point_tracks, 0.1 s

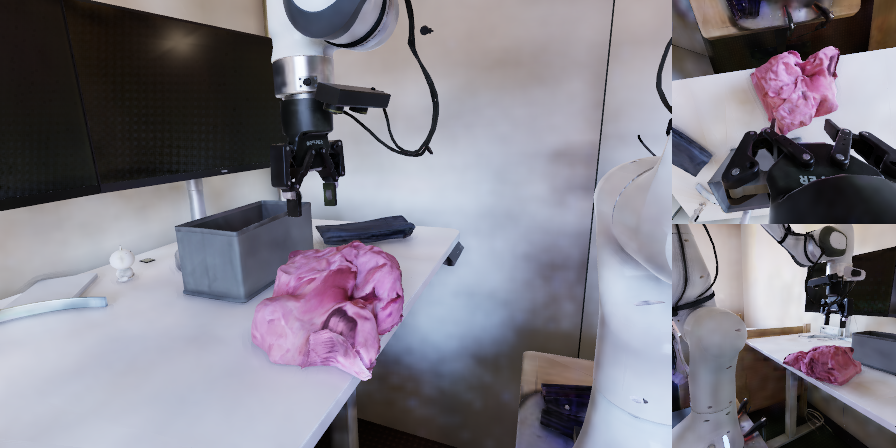R -34 -21 619, 6 98 21, -57 21 -79, 84. Camera 291, -4 -97 -23
0: (308.0, 130.5, 0.593)
1: (333.5, 204.4, 0.660)
2: (291.6, 216.8, 0.577)

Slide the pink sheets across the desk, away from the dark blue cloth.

0: (313.6, 130.5, 0.571)
1: (331.7, 206.4, 0.647)
2: (302.3, 220.7, 0.549)
